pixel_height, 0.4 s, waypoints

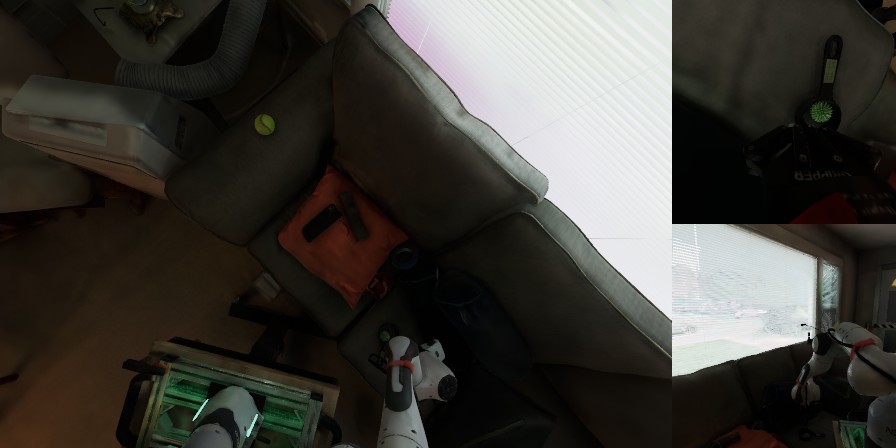R 250 1095 -387, -17 98 3, -91 -17 37, 4. Camera 1133, 0 100 7, 100 0 0

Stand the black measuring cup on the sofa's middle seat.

R397338037500500500516
